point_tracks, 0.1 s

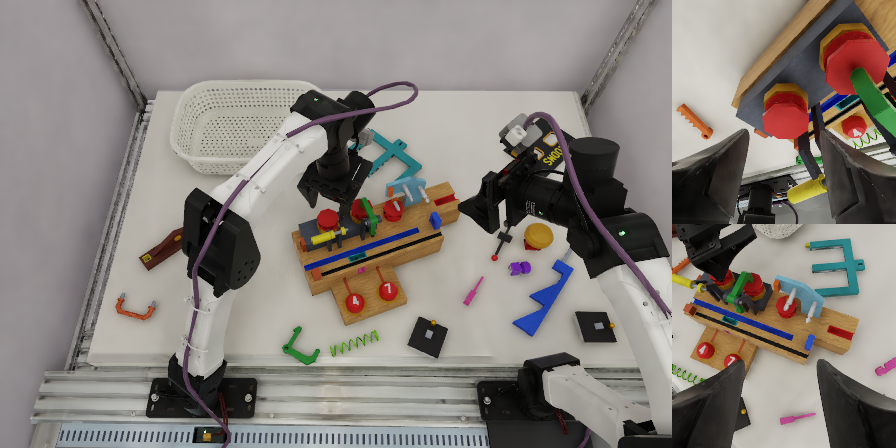R 225 -48 795, -64 -34 69, 73 -55 40, 61. L -12 -35 951, 8 39 92, 90 38 -23, 58. Camera 958, -1 -50 -86
0: (546.0, 219.1, 0.712)
1: (460.6, 207.8, 0.779)
2: (491.6, 181.3, 0.811)
10: (323.5, 175.9, 0.841)
11: (348.1, 213.1, 0.942)
12: (311.6, 198.1, 0.960)

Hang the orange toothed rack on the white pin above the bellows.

0: (545.9, 219.2, 0.712)
1: (460.5, 208.0, 0.779)
2: (491.7, 181.3, 0.811)
10: (316.7, 163.9, 0.828)
11: (341.8, 203.9, 0.928)
12: (304.1, 189.8, 0.945)
